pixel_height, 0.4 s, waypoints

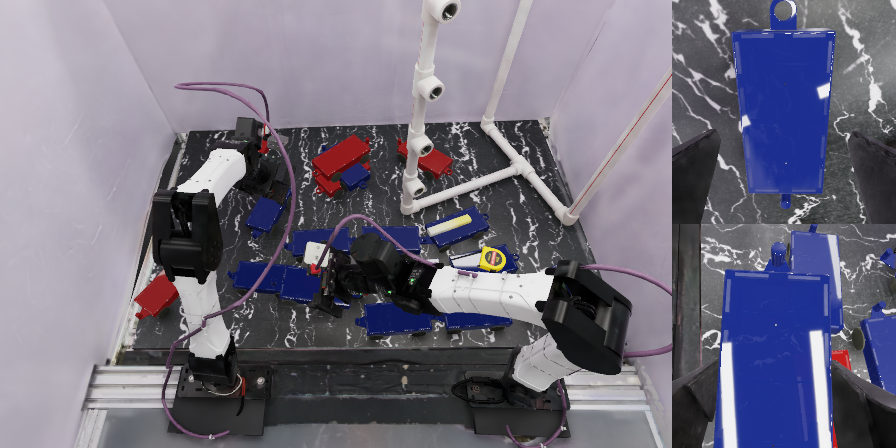R -84 779 343, -90 40 17, 13 -13 98, 72. L -222 857 638, 14 90 41, 93 3 -37, 92. Camera 939, -4 84 53, 100 5 0

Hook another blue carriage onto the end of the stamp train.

R313311089501495501486 L267194085501500500501
